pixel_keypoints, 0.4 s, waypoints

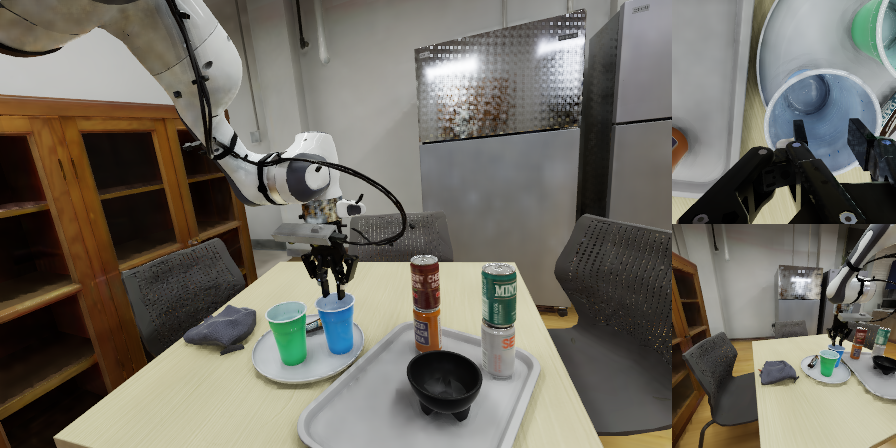R -6 154 743, 11 97 22, -85 -2 53, 36. Camera 464, -12 -97 -23

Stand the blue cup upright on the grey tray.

R493539510509616513490612508
